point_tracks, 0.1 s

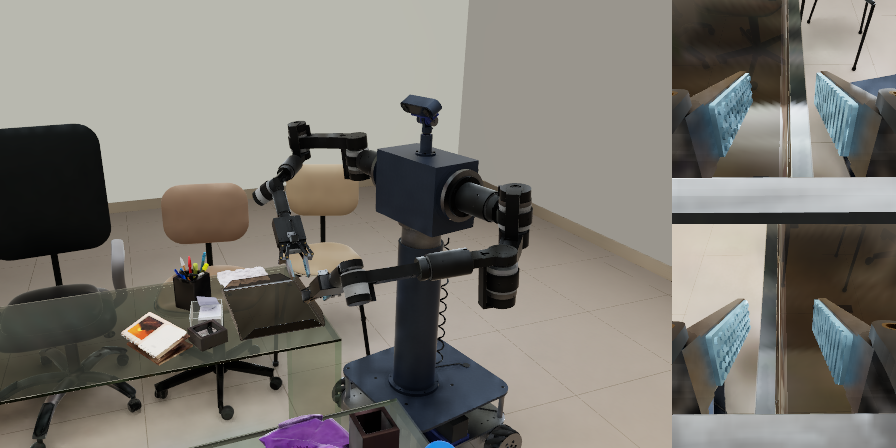R -114 158 1884, 26 84 -47, -94 12 -32, 44. L -57 215 1734, -27 33 90, 94 -12 33, 44. Base. Camera 860, 0 -94 -34
0: (291.6, 241.4, 1.940)
1: (309.8, 272.3, 1.894)
2: (290.4, 275.2, 1.874)
10: (327.1, 287.9, 1.626)
11: (326.8, 295.8, 1.745)
12: (306.1, 299.2, 1.724)
base: (0.000, 0.000, 0.000)

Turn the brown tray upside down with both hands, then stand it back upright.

0: (291.8, 242.4, 1.941)
1: (310.3, 273.2, 1.895)
2: (290.3, 276.2, 1.874)
10: (327.3, 289.0, 1.628)
11: (327.2, 296.7, 1.747)
12: (306.0, 300.3, 1.725)
